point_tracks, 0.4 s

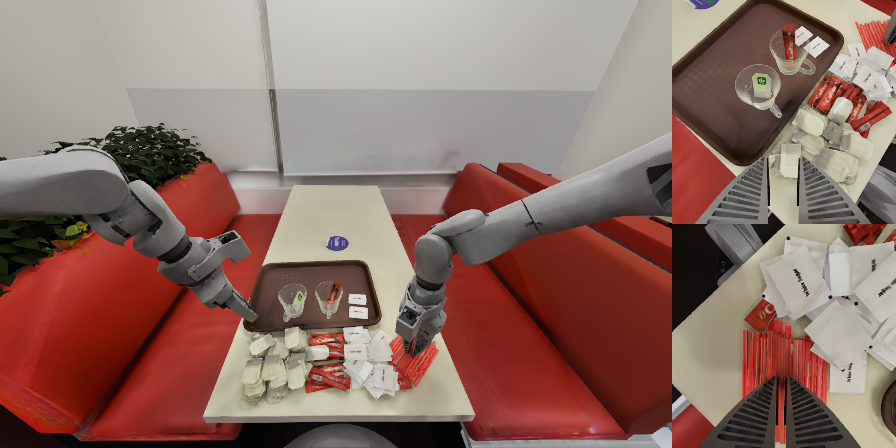R 199 333 650, 0 87 50, -75 -33 58, 8. L -212 210 595, 28 69 67, 64 39 -66, 33. Base. Camera 637, 1 -87 -50
0: (419.4, 319.5, 0.590)
1: (416.6, 353.5, 0.642)
2: (406.8, 346.9, 0.658)
10: (218.6, 285.4, 0.514)
11: (252.9, 318.1, 0.577)
12: (244.0, 304.5, 0.612)
base: (0.000, 0.000, 0.000)

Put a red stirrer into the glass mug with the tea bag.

0: (419.3, 318.6, 0.589)
1: (415.5, 352.2, 0.642)
2: (407.6, 346.8, 0.655)
10: (218.7, 285.4, 0.514)
11: (252.9, 318.2, 0.577)
12: (243.9, 304.5, 0.612)
base: (0.000, 0.000, 0.001)
